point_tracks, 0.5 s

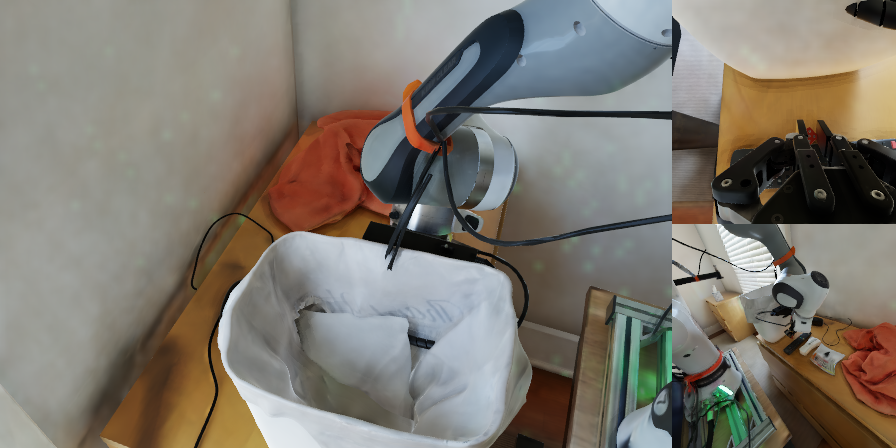R 86 161 800, -18 95 27, -93 -25 25, 18. Camera 744, 0 -70 -71
0: (412.6, 258.1, 0.768)
1: (407.1, 337.9, 0.795)
2: (382.1, 330.0, 0.805)

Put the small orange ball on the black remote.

0: (411.3, 258.4, 0.770)
1: (400.2, 336.1, 0.800)
2: (386.9, 332.0, 0.805)
